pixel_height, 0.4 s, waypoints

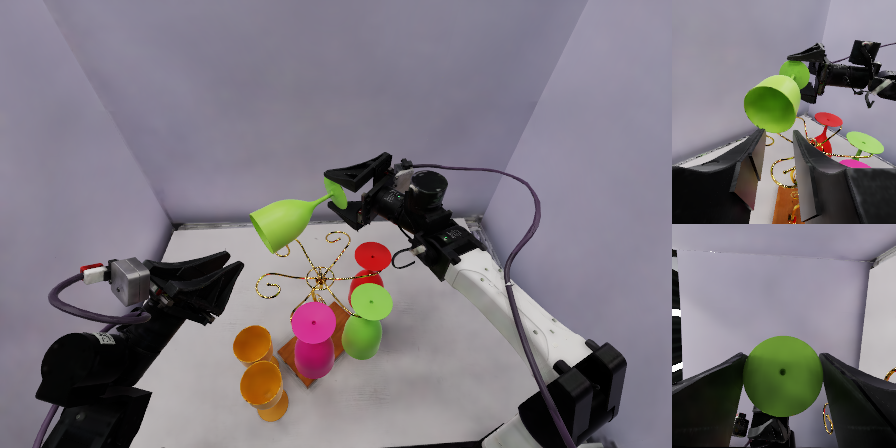R -4 388 468, -75 -1 66, 6 100 7, 74. L -170 386 289, 55 -36 76, 79 -9 -61, 27. Camera 831, 0 72 69, 100 0 0

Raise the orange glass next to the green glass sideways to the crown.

R331170446537546472488 L219292348437474508501
